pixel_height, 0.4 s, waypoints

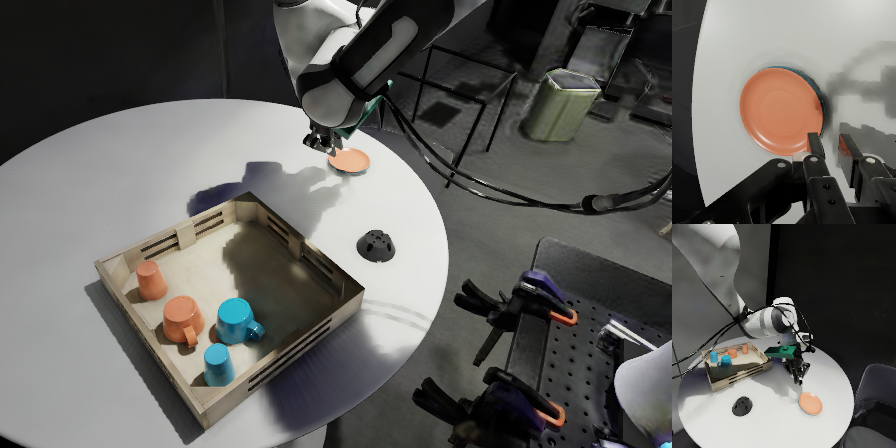R 44 463 734, 23 92 33, -56 40 -72, 15. Camera 542, 7 68 73, 100 -10 0

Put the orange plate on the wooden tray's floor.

R335156049507509491501
